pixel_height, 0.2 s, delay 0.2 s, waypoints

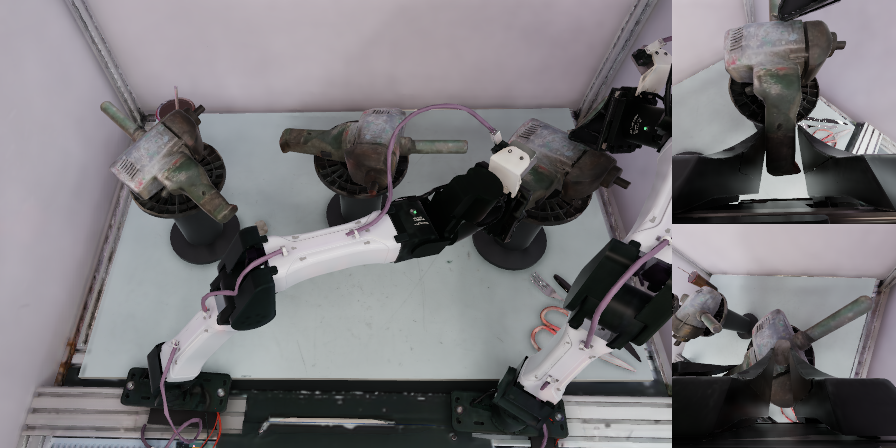R 395 651 574, -43 48 77, 90 34 28, 24. L 270 720 473, 76 31 57, 63 -12 -77, 47. Camera 967, -3 85 52, 100 4 0

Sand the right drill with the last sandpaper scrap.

R564127303496496503476 L508204247499499500454
